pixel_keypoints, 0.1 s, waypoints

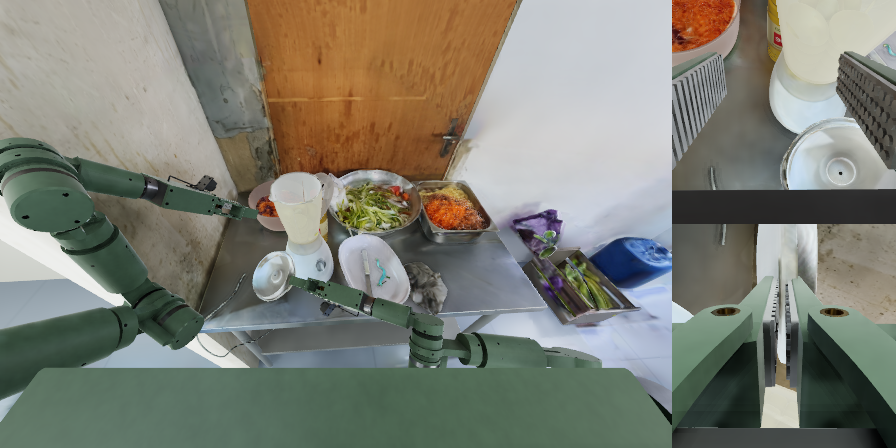R -109 158 624, -84 -10 54, -44 -47 -77, 3. L -236 -37 588, 37 10 92, 87 31 -39, 60. Base. Head 0 48. Camera 804, 0 -68 -74

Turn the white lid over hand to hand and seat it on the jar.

R497603499462587494459585504 L366460491421483490397467495 B500501500 E500497
